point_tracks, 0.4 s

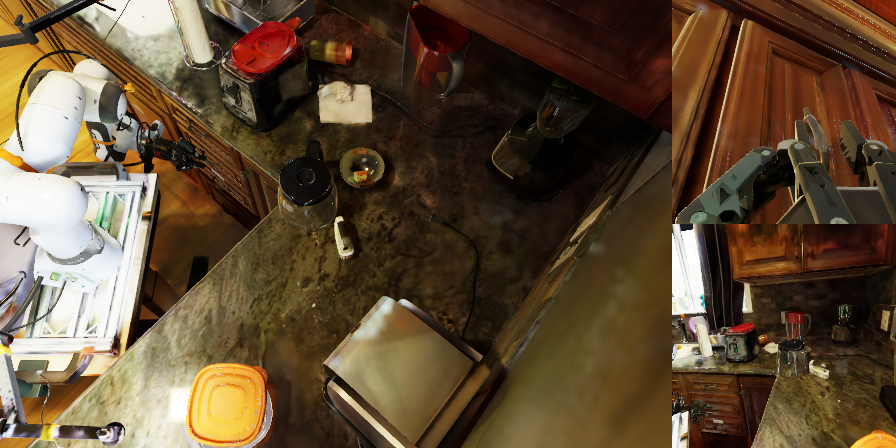R -479 -222 1625, 95 31 8, -29 71 64, 30. Camera 1446, 0 -45 -90
0: (169.3, 151.0, 1.615)
1: (202.8, 156.3, 1.609)
2: (201.4, 167.4, 1.641)

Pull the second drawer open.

0: (173.2, 150.5, 1.624)
1: (206.7, 155.9, 1.620)
2: (205.1, 166.9, 1.652)
